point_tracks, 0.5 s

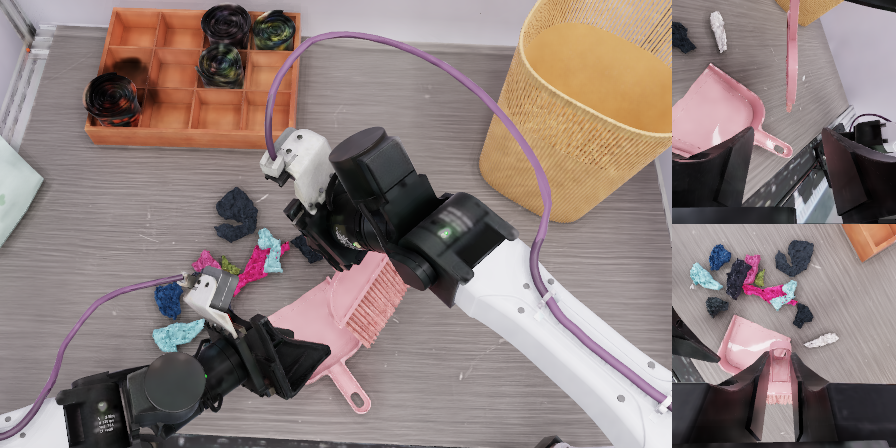R -22 12 699, -61 -7 79, 54 -77 35, 21. L -42 143 711, 72 -46 53, 62 6 -79, 70. Camera 863, 2 -40 -92
0: (384.1, 243.6, 0.604)
1: (308.3, 247.1, 0.692)
2: (326.8, 221.2, 0.706)
10: (222.1, 400.2, 0.648)
11: (323.5, 348.4, 0.676)
12: (282.1, 332.4, 0.746)

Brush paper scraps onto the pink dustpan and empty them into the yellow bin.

0: (383.0, 245.2, 0.610)
1: (314.0, 243.7, 0.702)
2: (323.0, 231.1, 0.709)
10: (222.1, 400.2, 0.648)
11: (323.6, 348.4, 0.675)
12: (282.0, 332.4, 0.746)
